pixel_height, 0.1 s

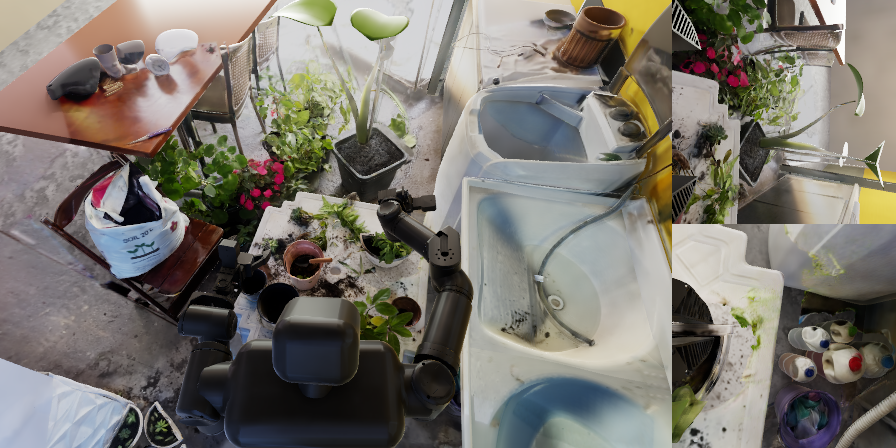R 299 1139 735, 39 92 -3, -6 0 -100, 11. L -236 998 628, 17 29 94, 98 0 -17, 94. Camera 1257, 2 82 57, 100 -3 0

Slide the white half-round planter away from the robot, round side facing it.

R410235118501507500489
